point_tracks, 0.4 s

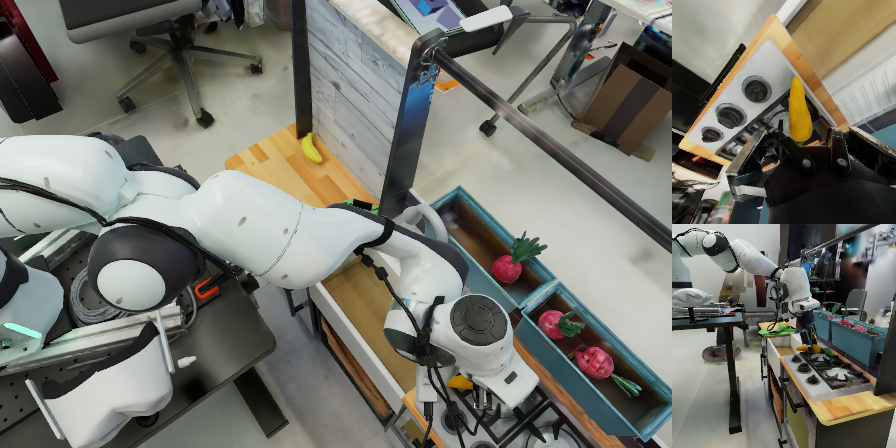R 277 292 887, 27 50 82, 9 -87 49, 60. Camera 970, -1 -50 -87
0: (481.2, 362.4, 0.788)
1: (483.8, 400.8, 0.868)
2: (481.1, 357.3, 0.907)

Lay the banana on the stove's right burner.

0: (483.4, 362.4, 0.786)
1: (486.2, 401.0, 0.864)
2: (483.5, 357.4, 0.904)
